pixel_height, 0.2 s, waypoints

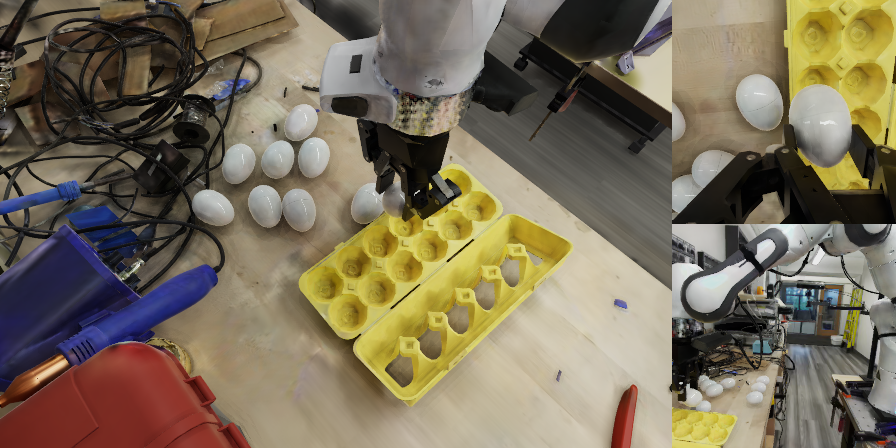R 73 497 292, 0 100 -1, 60 -1 -80, 43. Camera 603, 0 89 46, 100 0 0

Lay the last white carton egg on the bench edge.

R402185110506500491460
